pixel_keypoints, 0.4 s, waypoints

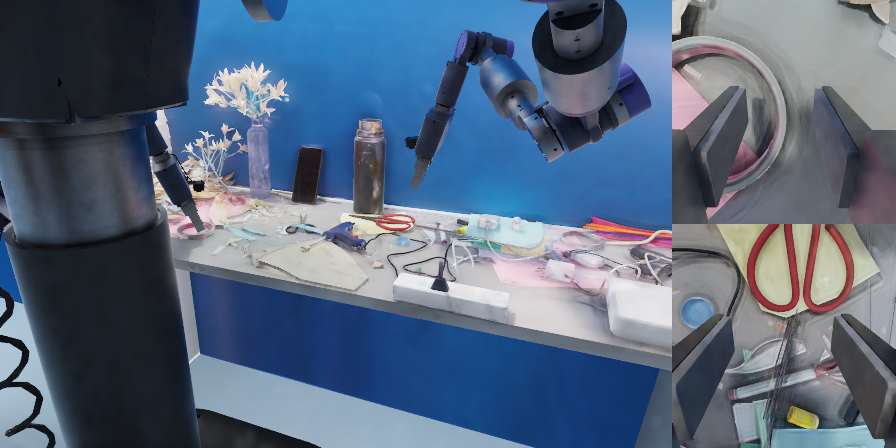R 195 -106 1067, -22 83 51, 37 -41 83, 46. L -326 -2 1058, 32 83 46, 37 34 -86, 31. Camera 426, 0 -93 -36

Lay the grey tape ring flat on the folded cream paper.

R595364501575441503581429498 L339438500364508503362499497
